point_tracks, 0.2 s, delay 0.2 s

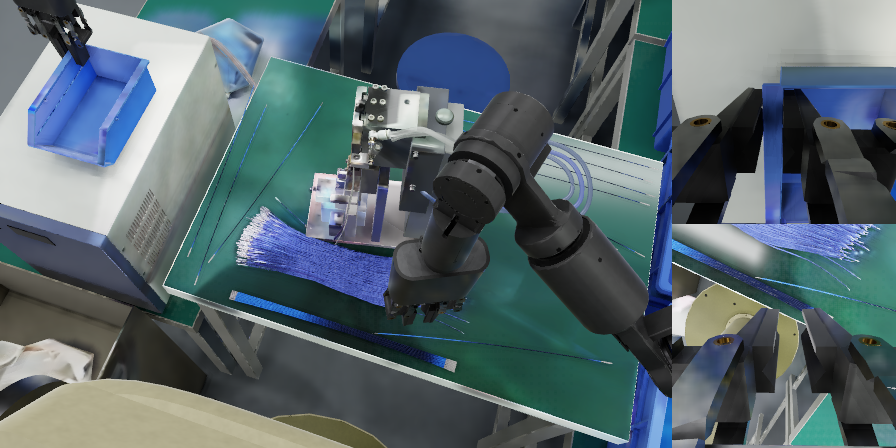R 108 117 799, 0 42 91, 99 -11 5, 15. L -421 -275 972, -1 43 90, 95 29 -13, 11. Camera 938, 0 -42 -91
0: (430.5, 282.6, 0.690)
1: (404.5, 314.4, 0.798)
2: (430.9, 311.2, 0.800)
10: (41.3, -5.4, 0.864)
11: (82.2, 54.9, 0.970)
12: (64.6, 50.0, 0.974)

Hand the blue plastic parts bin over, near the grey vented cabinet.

0: (432.4, 283.3, 0.694)
1: (406.1, 315.2, 0.802)
2: (434.3, 311.9, 0.804)
10: (33.9, -6.0, 0.866)
11: (72.7, 53.2, 0.973)
12: (61.6, 50.1, 0.976)
